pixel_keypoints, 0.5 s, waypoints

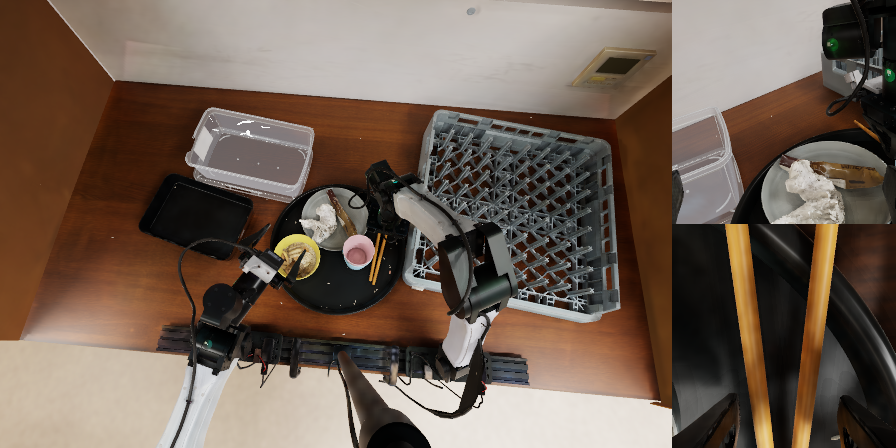R 131 17 921, 0 34 94, 97 23 -9, 45. L -112 38 734, 55 -77 34, 81 58 0, 93. Camera 905, 1 -33 -94

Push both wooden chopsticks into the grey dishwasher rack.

R555487503537508502558515503 L414595500
